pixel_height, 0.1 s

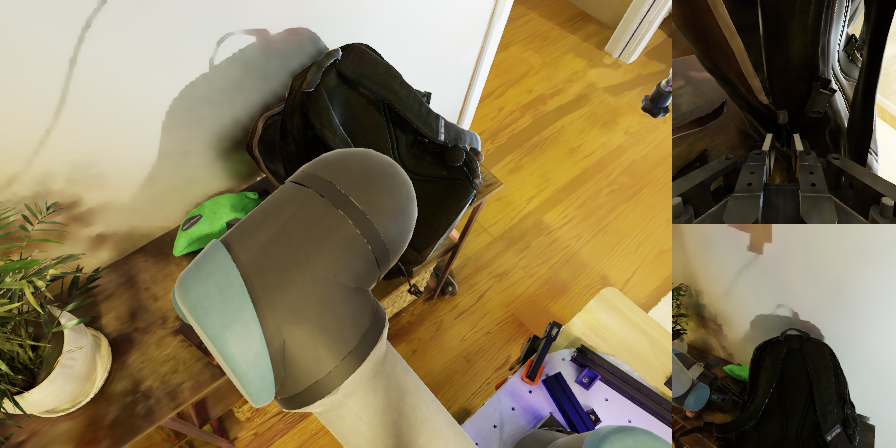R -57 834 454, 61 43 67, 78 -46 -41, 17. Camera 1226, 0 87 49, 100 0 0

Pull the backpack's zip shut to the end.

R309231391501500500501
